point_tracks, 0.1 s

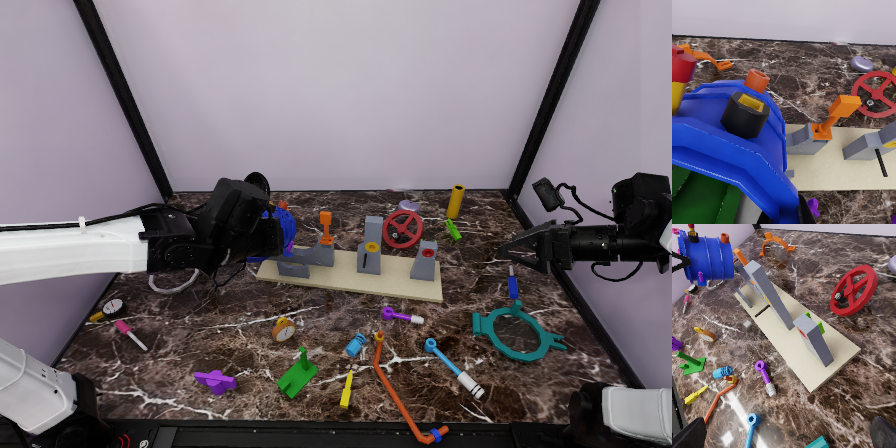R 321 38 595, -75 6 66, 65 -16 74, 95. L -121 17 654, 28 -10 95, 96 -5 -29, 13. Camera 634, -2 -76 -65
0: (597.7, 243.1, 0.516)
1: (504.9, 251.6, 0.552)
2: (520.6, 238.7, 0.638)
10: (242.0, 241.1, 0.539)
11: (283.0, 232.0, 0.649)
12: (267.9, 232.7, 0.659)

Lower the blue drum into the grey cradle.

0: (597.7, 243.2, 0.516)
1: (504.9, 251.7, 0.552)
2: (520.6, 238.8, 0.638)
10: (253.2, 239.3, 0.538)
11: (288.4, 214.8, 0.643)
12: (279.5, 216.2, 0.649)
